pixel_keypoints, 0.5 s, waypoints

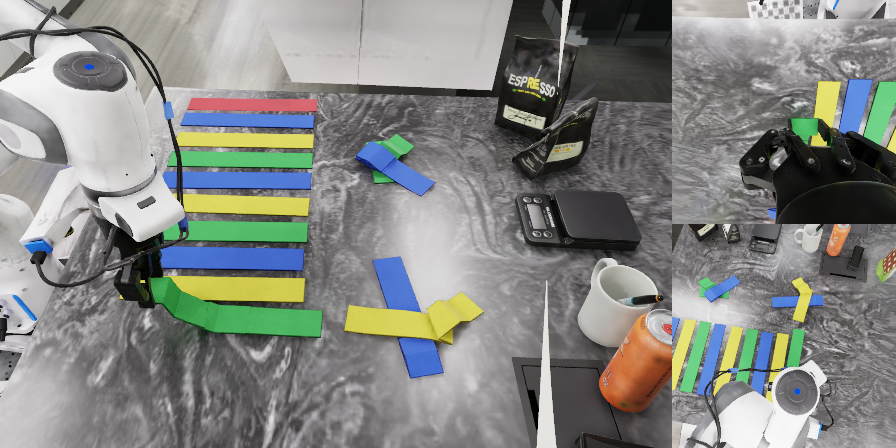R -268 91 810, -5 72 69, 1 -69 72, 49. Camera 711, 1 -72 -70

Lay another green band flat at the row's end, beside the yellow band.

R270553549288647560294624524
